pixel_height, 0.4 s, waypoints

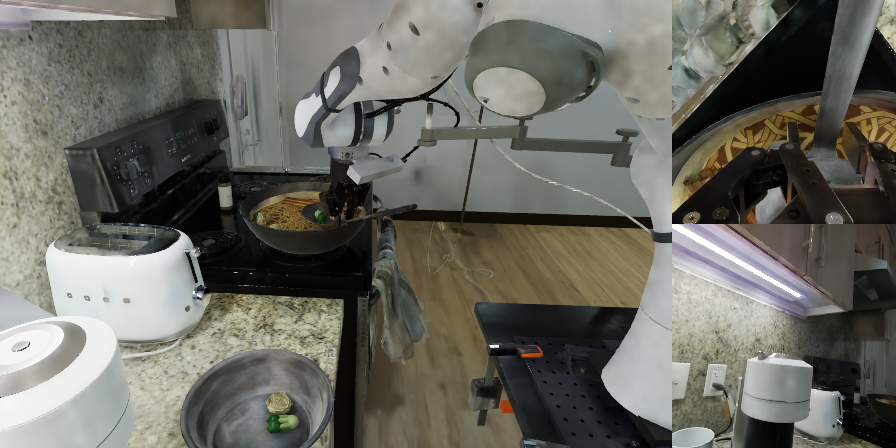R 17 399 898, -5 100 8, -76 2 -65, 38. Camera 491, 0 41 91, 100 0 0

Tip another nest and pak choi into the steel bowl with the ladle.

R344223091499500502501
